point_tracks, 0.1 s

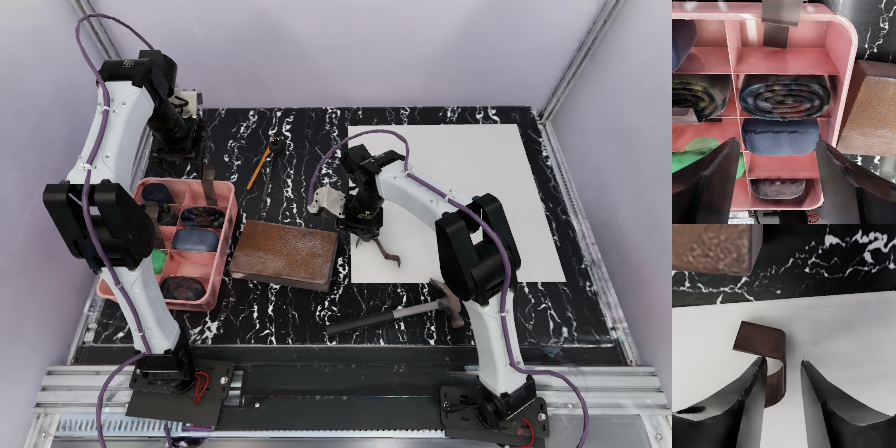R 68 21 937, -25 48 84, 9 -86 51, 24. L -314 -114 841, 3 33 94, 100 5 -5, 52. Camera 852, -1 -51 -86
0: (382.4, 207.0, 0.836)
1: (364.3, 241.3, 0.926)
2: (365.2, 225.0, 0.948)
10: (162.4, 140.3, 0.727)
11: (204.3, 170.7, 0.839)
12: (171.0, 169.4, 0.843)

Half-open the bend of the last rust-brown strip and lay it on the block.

0: (382.4, 207.0, 0.836)
1: (364.4, 240.6, 0.927)
2: (365.2, 225.6, 0.947)
10: (162.8, 140.8, 0.727)
11: (204.7, 171.6, 0.838)
12: (171.4, 169.5, 0.843)
